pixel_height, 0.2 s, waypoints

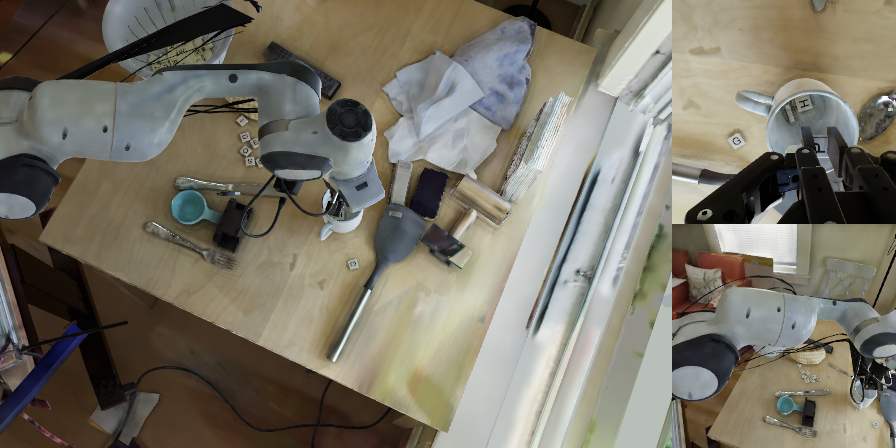R 20 1265 437, -1 100 0, 28 0 96, 17. Camera 1395, 1 96 29, 100 -1 0

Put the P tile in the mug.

R340197128499501500483
